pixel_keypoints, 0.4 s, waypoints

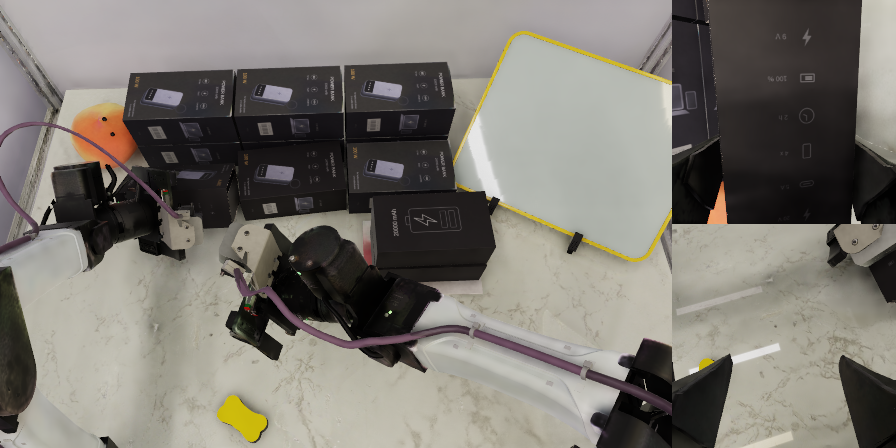R -115 101 719, -86 0 52, 27 -85 45, 86. L -265 -38 912, 62 -24 75, 4 96 28, 86. Camera 850, -2 -47 -89

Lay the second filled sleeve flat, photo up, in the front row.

R490626500398673498427560501 L272485484342504489333407482
